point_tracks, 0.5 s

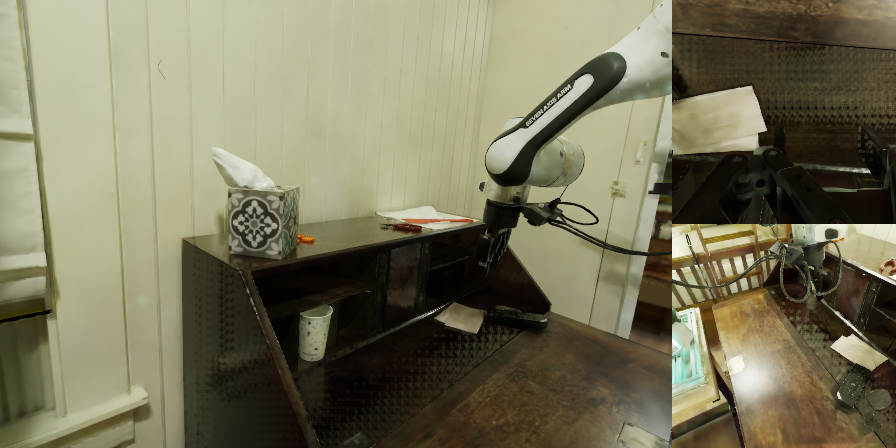R 360 108 861, -10 95 30, -68 15 -72, 56. Camera 467, 6 -98 -20
0: (499.2, 221.4, 0.825)
1: (493.0, 265.5, 0.889)
2: (480.8, 273.2, 0.834)

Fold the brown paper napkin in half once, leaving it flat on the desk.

0: (497.0, 229.5, 0.902)
1: (488.2, 269.0, 0.968)
2: (477.8, 276.0, 0.912)
